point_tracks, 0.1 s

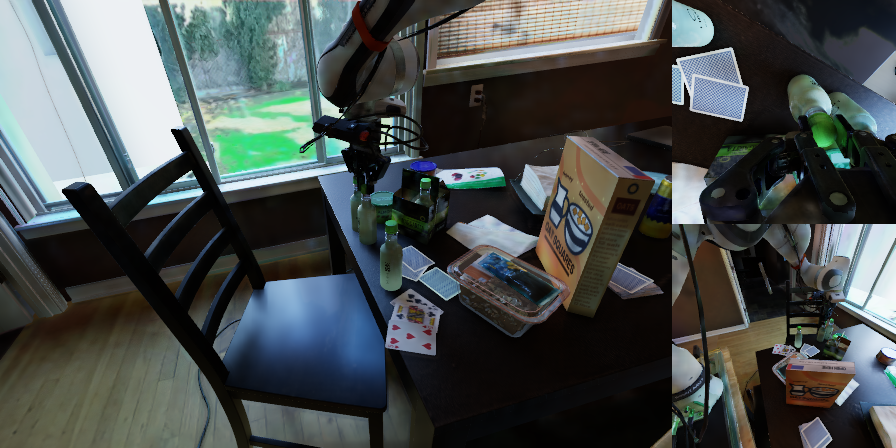R 72 -89 792, 7 85 53, -68 -34 65, 26. Camera 514, -8 -84 -53
0: (364.5, 138.6, 0.729)
1: (372.8, 189.8, 0.778)
2: (358.9, 184.7, 0.807)

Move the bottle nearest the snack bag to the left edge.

0: (365.6, 139.9, 0.725)
1: (379.3, 192.7, 0.765)
2: (356.5, 184.4, 0.813)
